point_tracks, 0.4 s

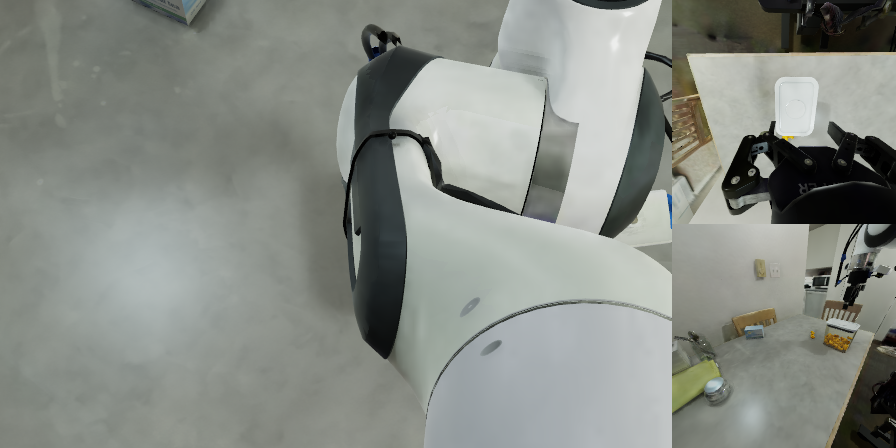R 145 -3 841, 0 42 91, -99 11 -5, 90. Camera 1014, 0 -42 -91
0: (524.5, 155.7, 0.732)
1: (560.3, 214.0, 0.844)
2: (438.8, 227.4, 0.838)

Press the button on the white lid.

0: (523.1, 155.8, 0.735)
1: (558.9, 214.3, 0.847)
2: (437.9, 227.4, 0.841)
